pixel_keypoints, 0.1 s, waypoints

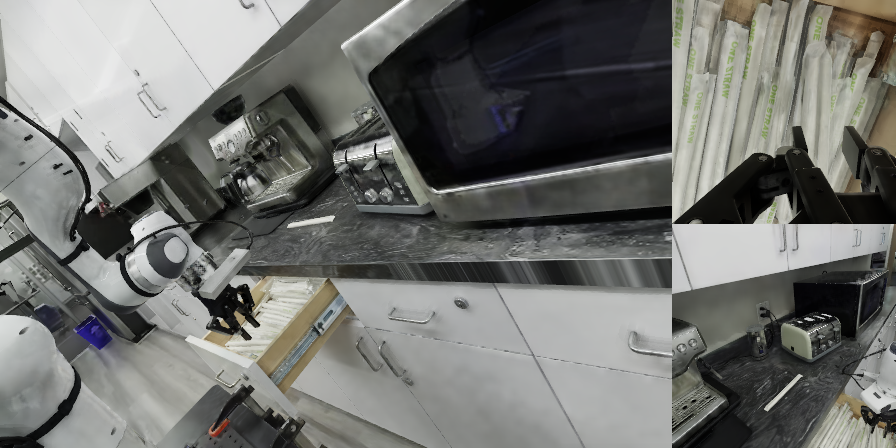R -202 250 958, 57 75 33, -41 61 -68, 33. Camera 333, -53 -78 -32

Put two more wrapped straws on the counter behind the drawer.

R384612502422653502412675507
